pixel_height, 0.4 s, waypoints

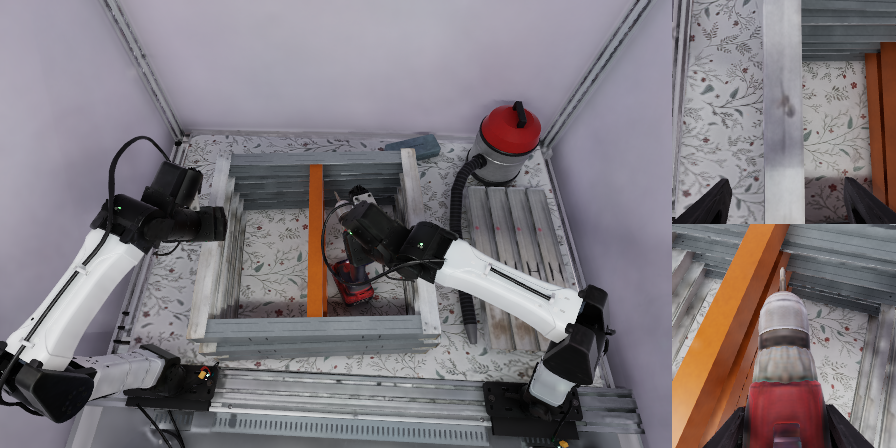R 43 730 378, -29 77 57, 93 8 36, 56. L -278 711 395, 6 88 46, 100 -7 1, 76. Camera 955, -1 87 49, 100 1 0

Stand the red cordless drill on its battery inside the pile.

R367219246508528498480 L206226243500500500498
